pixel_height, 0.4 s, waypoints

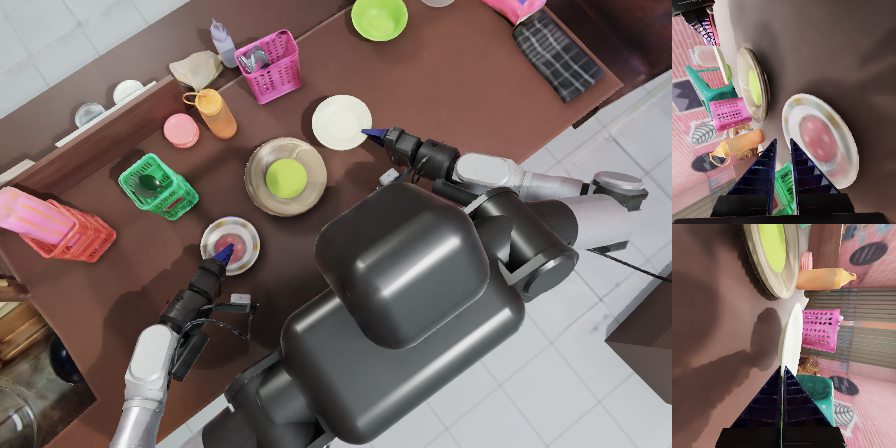R 71 979 384, -83 37 42, -33 -93 17, 4. L -250 995 97, 37 56 75, -25 83 -50, 20. Camera 1062, 0 99 16, 100 0 0

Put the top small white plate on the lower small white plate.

R341141090501450499496 L230282046505451499501
